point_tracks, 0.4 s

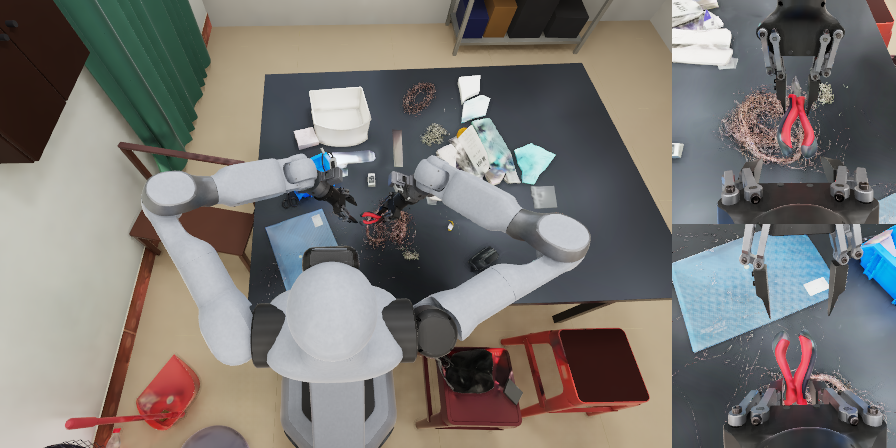R 147 -21 1222, -42 39 82, 6 -89 45, 29. L 67 -37 1210, 58 38 72, 0 89 -46, 67. Camera 1231, -1 -46 -89
0: (398.0, 202.9, 1.124)
1: (378.5, 224.3, 1.211)
2: (378.6, 211.9, 1.233)
10: (335.3, 198.1, 1.123)
11: (355.9, 224.4, 1.190)
12: (355.3, 202.2, 1.230)

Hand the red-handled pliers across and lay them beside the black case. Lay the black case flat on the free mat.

0: (417.3, 216.9, 1.123)
1: (395.6, 230.6, 1.221)
2: (396.7, 225.6, 1.230)
10: (318.9, 197.8, 1.122)
11: (343.2, 218.4, 1.199)
12: (335.0, 197.8, 1.239)
